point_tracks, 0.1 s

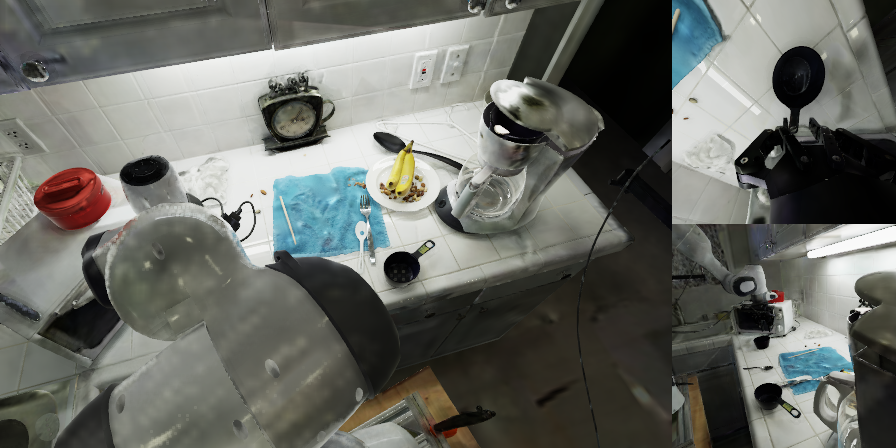R -334 90 836, -14 50 86, -44 74 -50, 40. Camera 817, -2 -56 -83
0: (178.8, 239.0, 0.734)
1: (199.1, 252.8, 0.851)
2: (182.4, 273.6, 0.822)

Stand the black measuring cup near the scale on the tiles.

0: (179.5, 240.6, 0.739)
1: (199.7, 254.0, 0.857)
2: (183.0, 274.8, 0.827)
